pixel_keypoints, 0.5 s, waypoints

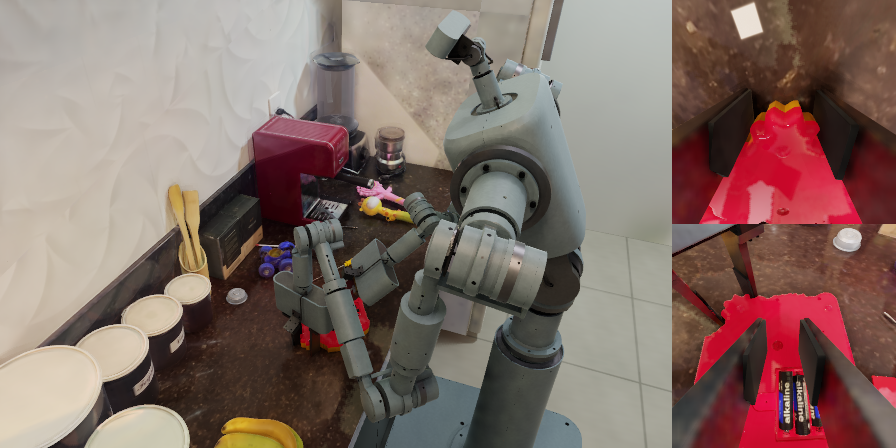R -7 194 1270, -72 62 31, -12 -56 82, 26. L -71 284 1239, 0 83 56, -78 -35 52, 47. Camera 948, 0 -83 -56

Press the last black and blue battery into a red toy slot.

R536574509500621516499613499 L468620501467673493474679511
